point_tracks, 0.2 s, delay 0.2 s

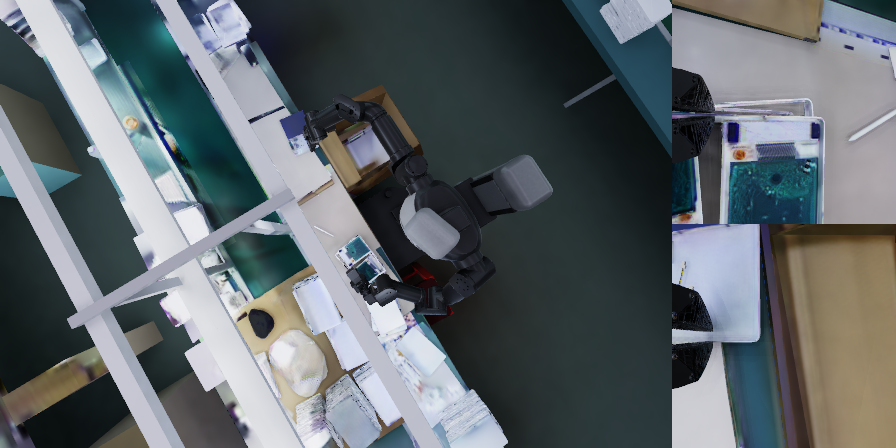R -148 -441 1540, -13 12 99, 40 91 -6, 8. L 84 258 1451, -26 -30 92, 80 -60 4, 2. Camera 1529, 0 -6 -100
0: (311.4, 139.6, 1.422)
1: (309.8, 146.3, 1.541)
2: (311.7, 150.7, 1.539)
10: (358.7, 281.6, 1.341)
11: (352.8, 269.6, 1.452)
12: (349.6, 272.0, 1.451)

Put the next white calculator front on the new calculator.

0: (310.8, 136.9, 1.362)
1: (309.6, 145.8, 1.481)
2: (310.9, 148.9, 1.479)
10: (360.3, 284.7, 1.318)
11: (354.2, 272.3, 1.429)
12: (351.3, 274.5, 1.428)
